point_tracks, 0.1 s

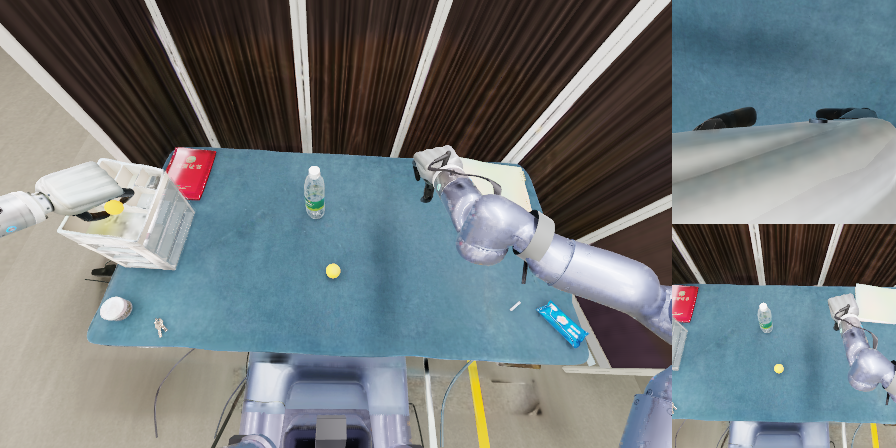R 205 -84 634, -7 47 88, -6 -88 46, 54, tips -3 88 122, -14 133 142, -18 79 85, -37 77 79, -49 76 65. L -491 -35 589, -4 46 89, 58 -71 39, 30, tips 11 91 115, 32 119 141, 28 79 84, 40 80 69, 58 77 63. Camera 794, 4 -46 -89
0: (443.4, 153.4, 0.528)
1: (425.5, 202.1, 0.616)
2: (418.8, 176.3, 0.651)
3: (-0.003, 0.088, 0.122)
4: (-0.014, 0.133, 0.142)
5: (-0.018, 0.079, 0.085)
6: (-0.037, 0.077, 0.079)
7: (-0.049, 0.076, 0.065)
10: (67.0, 174.2, 0.482)
11: (124.0, 200.3, 0.598)
12: (103.5, 215.9, 0.579)
13: (0.011, 0.091, 0.115)
14: (0.032, 0.119, 0.141)
15: (0.028, 0.079, 0.084)
16: (0.040, 0.080, 0.069)
17: (0.058, 0.077, 0.063)

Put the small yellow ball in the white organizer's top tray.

0: (443.4, 153.4, 0.528)
1: (425.8, 203.0, 0.615)
2: (418.7, 175.4, 0.652)
3: (-0.003, 0.089, 0.121)
4: (-0.014, 0.132, 0.142)
10: (72.1, 182.8, 0.501)
11: (120.5, 211.1, 0.611)
12: (112.6, 217.3, 0.604)
13: (0.012, 0.091, 0.115)
